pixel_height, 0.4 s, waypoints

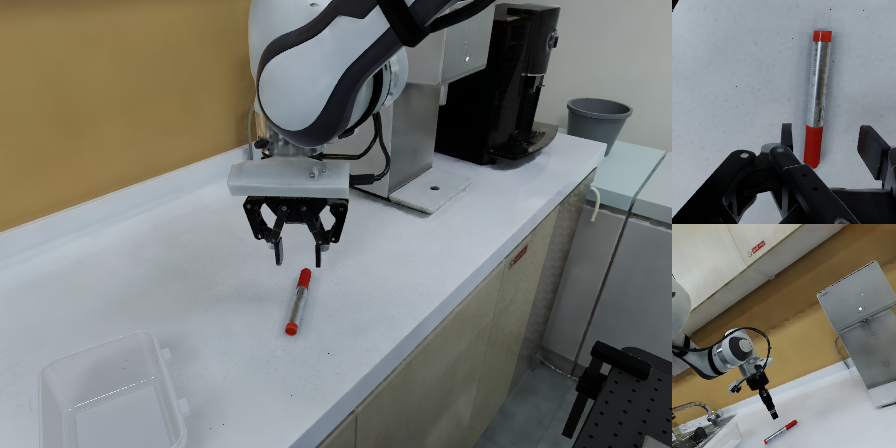R -52 387 554, 1 100 -2, -100 1 9, 53. Camera 467, 0 51 86, 100 0 0

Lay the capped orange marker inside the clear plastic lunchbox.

R300296015501502501489
